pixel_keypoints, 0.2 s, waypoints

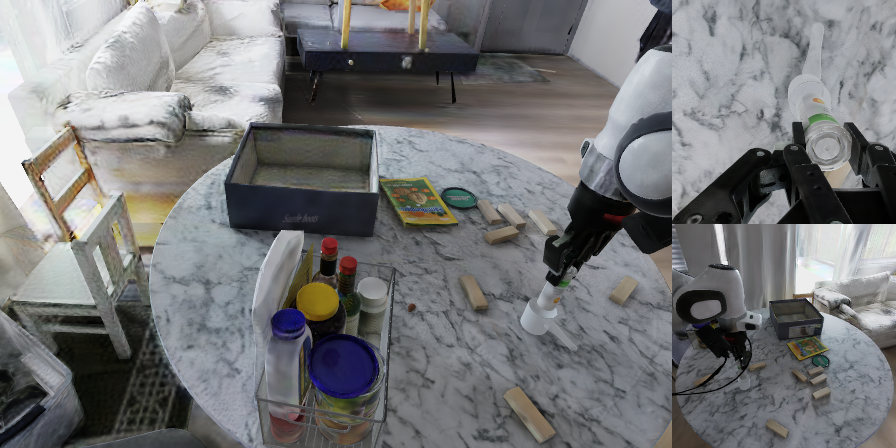R 356 79 672, -6 78 63, -88 25 -40, 34. Camera 596, 6 -77 -63

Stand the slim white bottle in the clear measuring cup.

R755487505727574495718579515
